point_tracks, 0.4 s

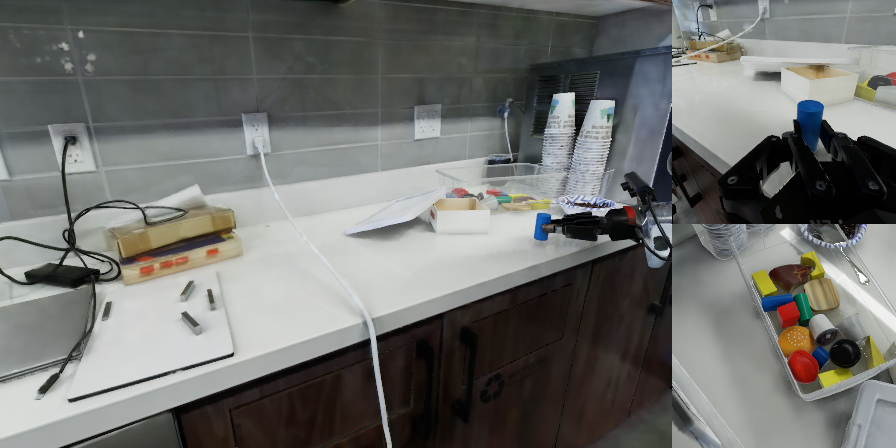R 495 5 824, -85 3 52, 49 -30 82, 28. Camera 329, -4 -95 -32
0: (613.6, 224.7, 0.762)
1: (548.5, 229.5, 0.804)
2: (548.5, 223.1, 0.844)

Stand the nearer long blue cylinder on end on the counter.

0: (612.6, 225.6, 0.764)
1: (547.8, 228.3, 0.818)
2: (547.8, 225.6, 0.834)
